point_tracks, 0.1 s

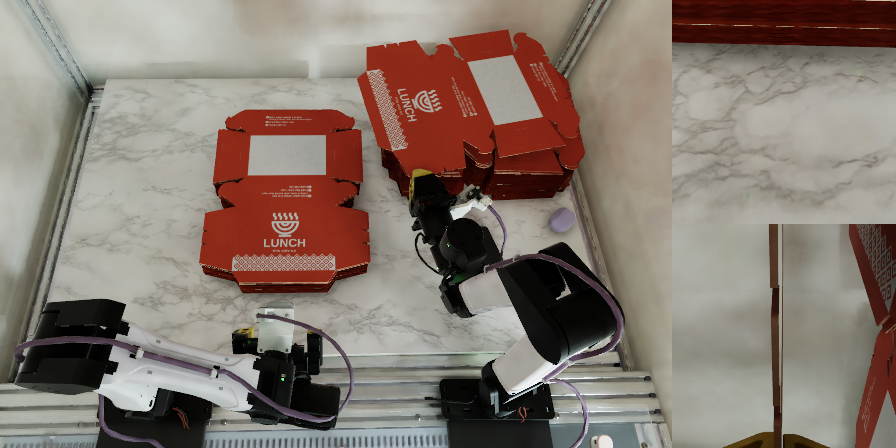R 153 -91 936, -27 -88 40, -4 43 90, 1. L -97 192 878, -1 -34 94, 100 0 1, 93. Camera 967, 2 -46 -89
0: (440.5, 232.1, 0.888)
1: (418.8, 172.5, 0.927)
2: (416.7, 178.2, 0.946)
10: (273.3, 376.7, 0.765)
11: (312.9, 333.6, 0.879)
12: (248.3, 333.4, 0.877)

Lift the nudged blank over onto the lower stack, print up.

0: (447.5, 248.3, 0.875)
1: (409.1, 194.5, 0.913)
2: (407.6, 200.1, 0.931)
10: (273.3, 376.7, 0.765)
11: (312.9, 333.5, 0.879)
12: (248.3, 333.4, 0.877)
